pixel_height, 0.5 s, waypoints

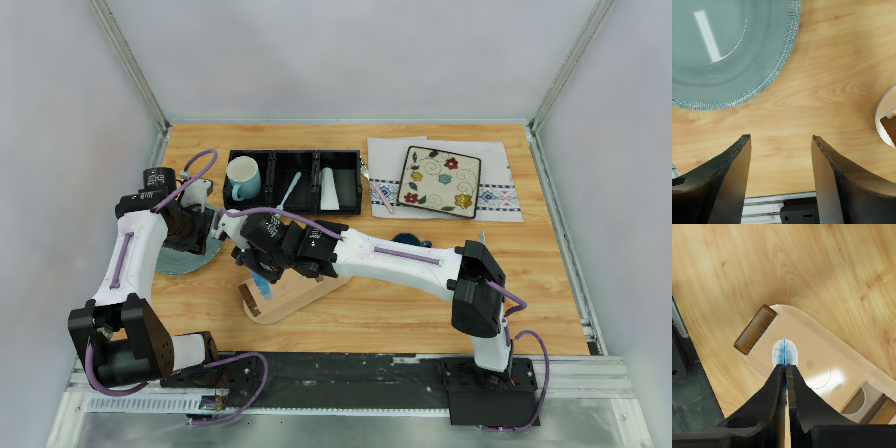R -174 766 343, -67 69 26, 35 0 94, 0. L -333 818 418, 3 94 34, 97 5 -22, 43. Camera 952, -1 86 50, 100 1 0

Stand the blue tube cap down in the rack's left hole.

R254268175499500498499 L194247134500500500499
